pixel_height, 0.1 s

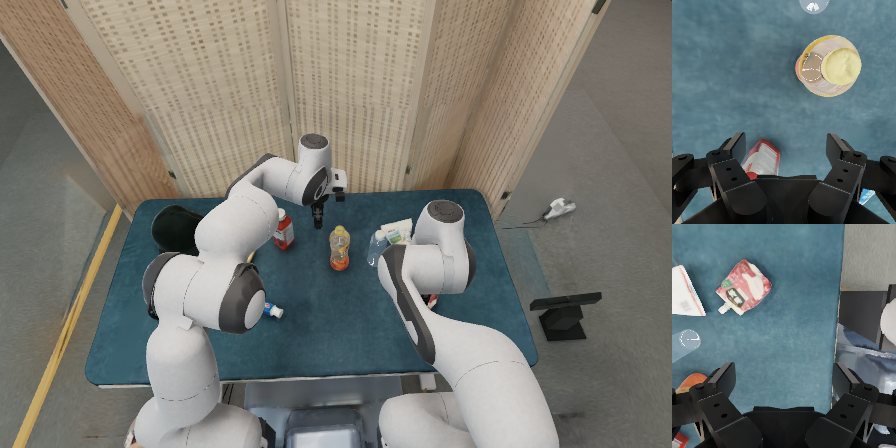R 207 935 445, -1 100 -1, 3 -1 -100, 85. L -57 1007 723, -1 100 2, 8 2 -100, 72. Camera 1236, 0 82 57, 100 0 0

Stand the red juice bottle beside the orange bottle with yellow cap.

L309215233497501498499
